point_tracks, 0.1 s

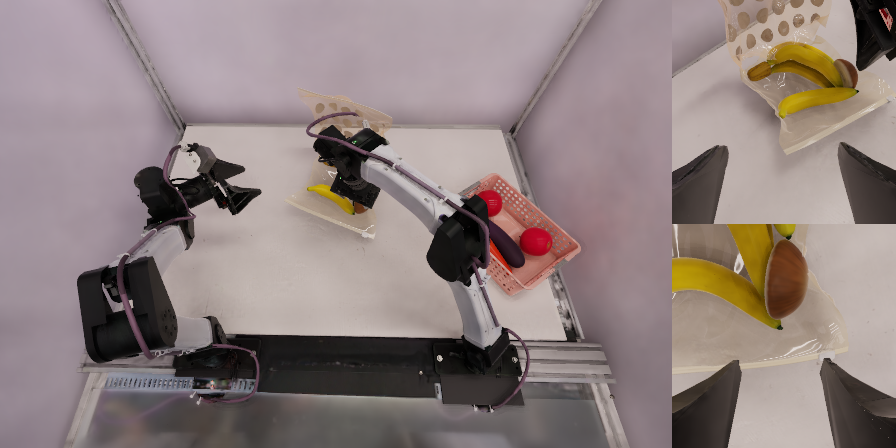R 53 -67 852, 20 7 98, 89 40 -21, 57. L -212 -109 783, 81 -50 29, 58 70 -42, 80. Camera 838, -1 -50 -87
0: (349.0, 190.0, 0.735)
1: (343.1, 192.2, 0.860)
2: (370.2, 203.9, 0.844)
10: (199.0, 202.3, 0.748)
11: (256.6, 191.5, 0.762)
12: (236.8, 164.6, 0.804)

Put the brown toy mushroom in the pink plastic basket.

0: (348.6, 190.8, 0.735)
1: (345.2, 192.5, 0.861)
2: (371.8, 204.0, 0.842)
10: (199.1, 202.3, 0.748)
11: (256.7, 191.6, 0.762)
12: (236.8, 164.6, 0.804)
